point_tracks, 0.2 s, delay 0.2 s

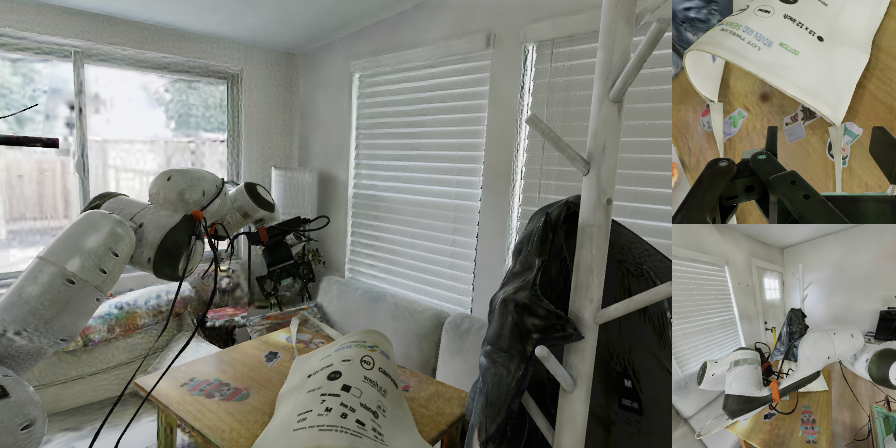R -97 188 1097, 36 75 -55, -93 33 -15, 70. Camera 506, 4 -99 -14
0: (280.5, 262.5, 1.163)
1: (312.9, 296.2, 1.104)
2: (277.3, 309.7, 1.090)

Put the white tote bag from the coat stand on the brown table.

done
